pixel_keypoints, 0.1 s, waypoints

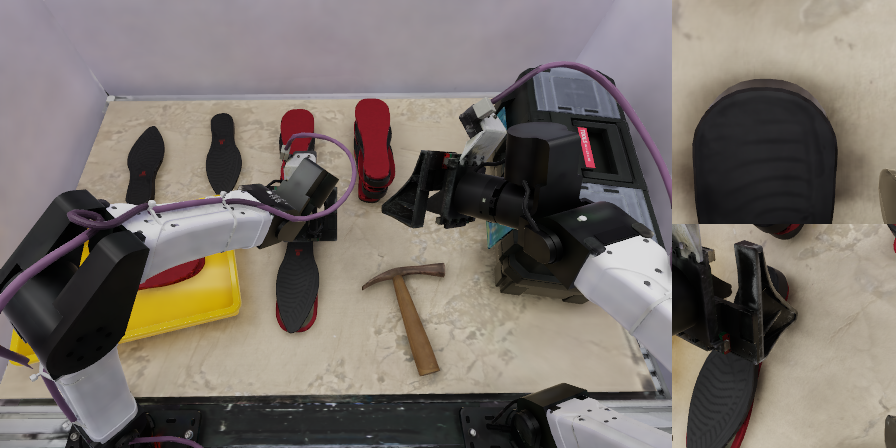R 113 -32 573, -64 -27 72, 76 -8 64, 90. L -71 8 754, -1 -12 99, 100 0 1, 90. Camera 694, 0 -49 -87

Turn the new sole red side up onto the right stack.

R646488489547457470592454488 L459518497494504497437505497
